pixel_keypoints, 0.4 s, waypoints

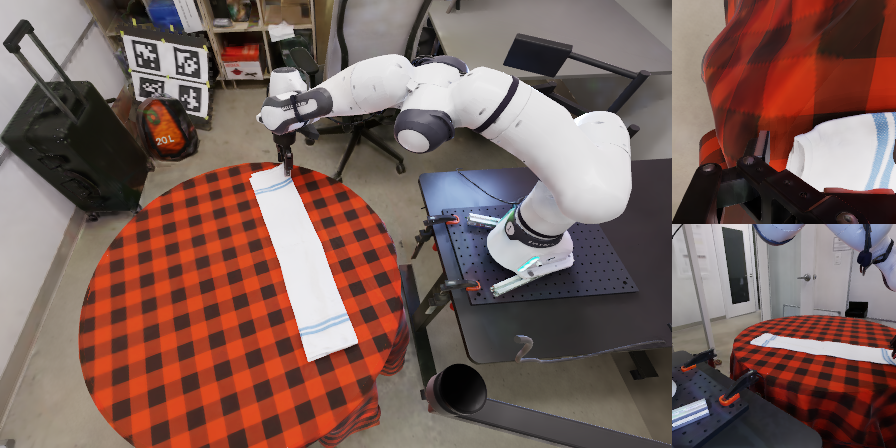R -185 -194 1162, -12 71 70, 35 69 -64, 87. Camera 896, 0 -54 -84

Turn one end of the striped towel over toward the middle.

R452387493447417494455445496
